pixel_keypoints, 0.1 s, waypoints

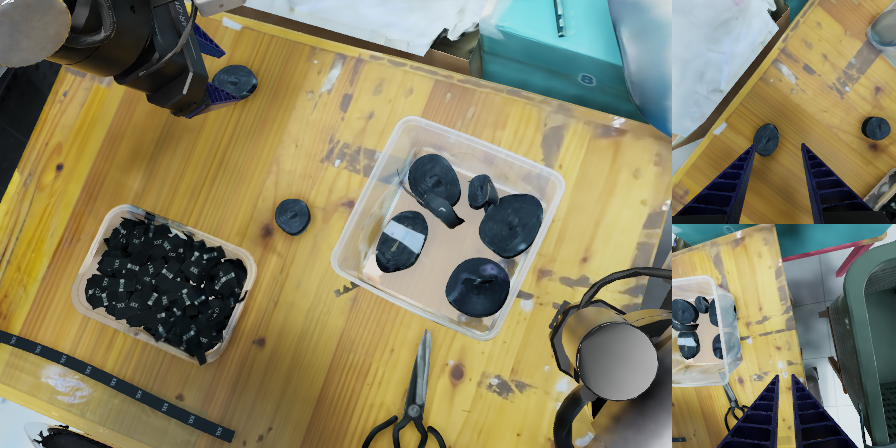R 220 101 693, 20 -4 98, 86 48 -16, 15. L -110 -148 889, 53 9 84, 32 90 -30, 52. Camera 854, -19 -25 -95

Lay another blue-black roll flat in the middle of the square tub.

R805743499767679499802709500 L293221507391317506369221507
